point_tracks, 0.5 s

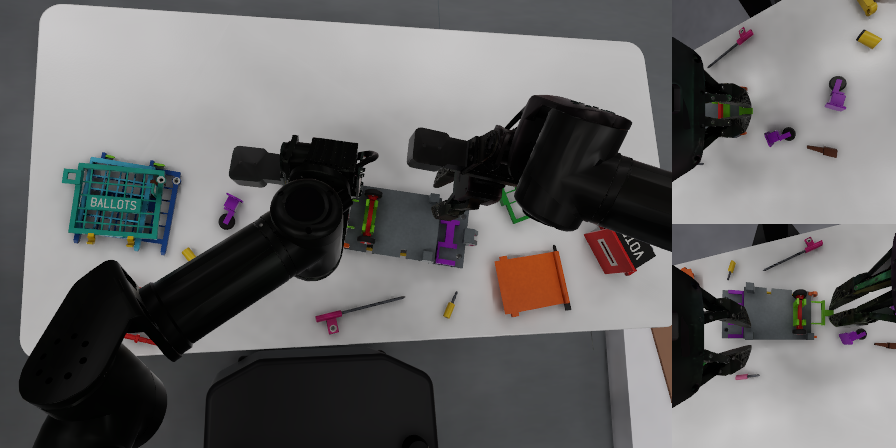R 177 -48 842, -23 16 96, 15 -97 20, 37. L -8 -25 829, 3 20 98, 15 -97 19, 13. Camera 843, 18 -16 -97
0: (472.1, 179.1, 0.727)
1: (435.8, 212.2, 0.836)
2: (439.3, 181.1, 0.848)
10: (327.7, 190.8, 0.712)
11: (332.6, 200.0, 0.832)
12: (329.6, 218.7, 0.826)

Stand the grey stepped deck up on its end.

0: (467.7, 182.3, 0.739)
1: (434.2, 204.4, 0.852)
2: (435.4, 193.5, 0.856)
10: (327.7, 190.9, 0.712)
11: (332.0, 203.8, 0.831)
12: (330.2, 215.0, 0.827)
